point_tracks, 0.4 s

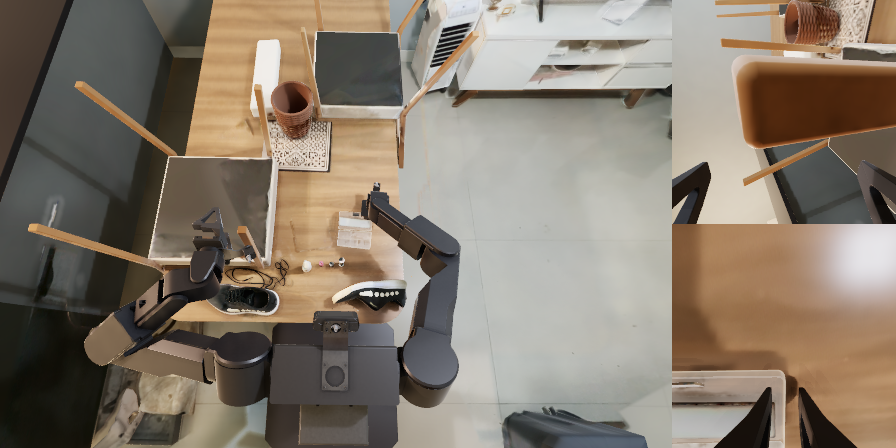R 145 -25 1362, 0 35 94, 99 10 -3, 18. L -299 1 891, 0 -78 63, -1 63 78, 99. Camera 1293, 1 -33 -94
0: (376.2, 205.6, 1.249)
1: (368.0, 217.2, 1.362)
2: (377.6, 218.1, 1.361)
10: (209.0, 263.8, 0.815)
11: (225.4, 238.2, 0.937)
12: (213.9, 208.8, 0.844)

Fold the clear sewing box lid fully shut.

0: (376.1, 205.7, 1.251)
1: (367.8, 217.2, 1.364)
2: (377.2, 218.2, 1.363)
